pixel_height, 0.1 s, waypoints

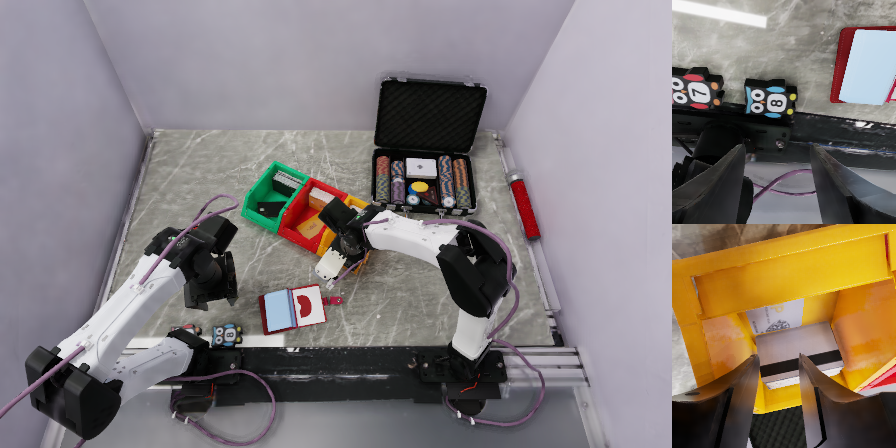R 74 894 485, -6 96 28, -81 -21 54, 34. L -237 823 294, -4 99 15, 98 1 21, 54. Camera 960, 2 86 51, 100 -2 0

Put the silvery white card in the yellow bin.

R356229122500499501501 L218300137501500500531
